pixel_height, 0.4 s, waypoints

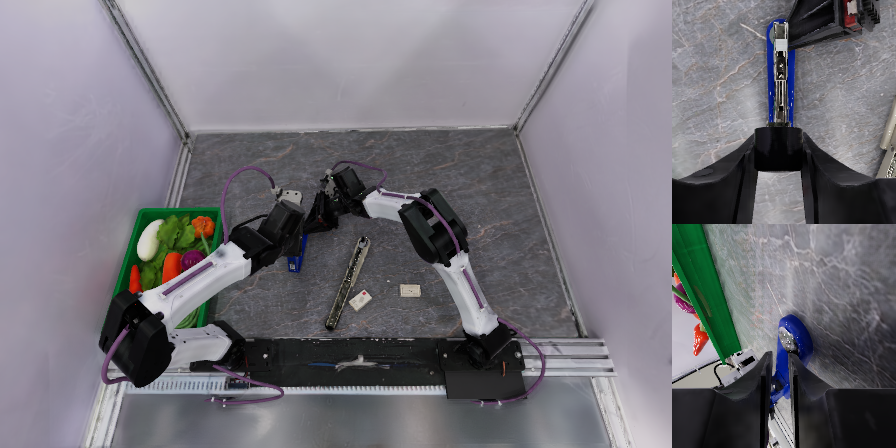R -118 940 520, -84 54 2, 54 84 0, 12. L -142 839 425, 8 76 65, 99 1 -14, 28. Camera 963, -3 87 49, 100 3 0

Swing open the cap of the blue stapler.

R309228012498503494505 L289246132495500500494
